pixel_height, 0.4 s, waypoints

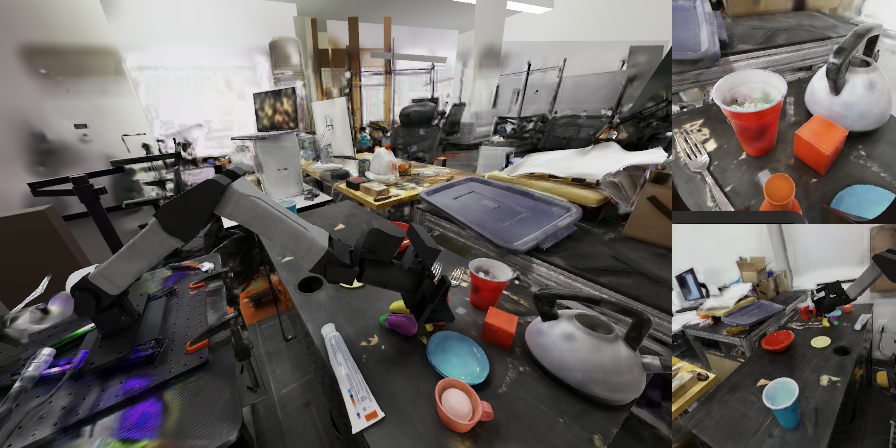R 185 377 362, 92 38 1, 1 0 -100, 62. Camera 419, -4 42 90, 100 9 0

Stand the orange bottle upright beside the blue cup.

R441306042500500500462
